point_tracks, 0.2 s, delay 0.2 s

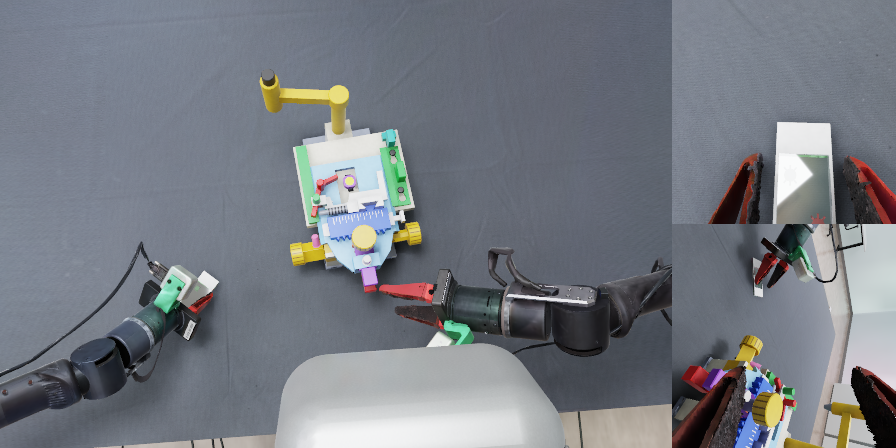R 86 100 794, -88 -4 47, -37 -55 -75, 55. L -242 115 1018, 41 -38 83, 81 56 -14, 46. Camera 1035, 0 -26 -97
0: (489.0, 307.5, 0.738)
1: (407.6, 310.2, 0.822)
2: (391.4, 285.0, 0.766)
10: (150.0, 326.5, 0.918)
11: (211.3, 301.5, 1.014)
12: (181.6, 279.5, 1.023)

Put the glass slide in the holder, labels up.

0: (488.9, 307.5, 0.738)
1: (407.6, 310.3, 0.822)
2: (391.2, 284.9, 0.766)
10: (153.1, 326.0, 0.925)
11: (213.6, 301.2, 1.021)
12: (184.6, 279.8, 1.030)
